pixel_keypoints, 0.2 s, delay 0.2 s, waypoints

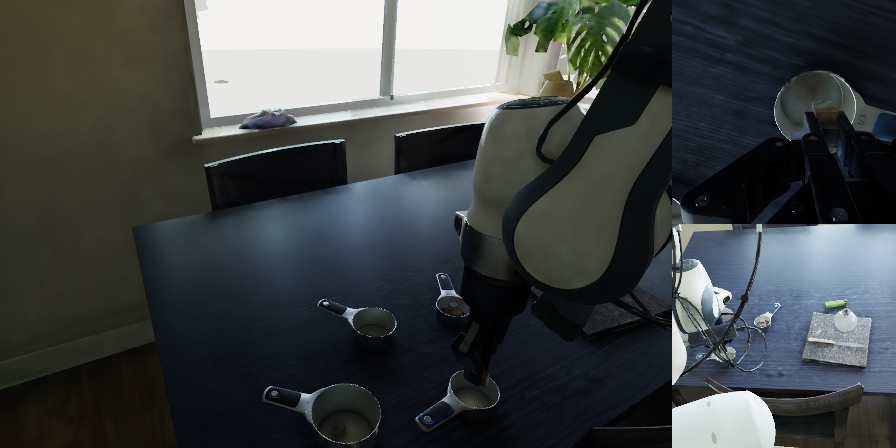R 186 192 549, 0 89 45, -68 33 -66, 15. Camera 483, 0 -89 -45

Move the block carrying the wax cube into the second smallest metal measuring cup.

R654632524642732513635745531
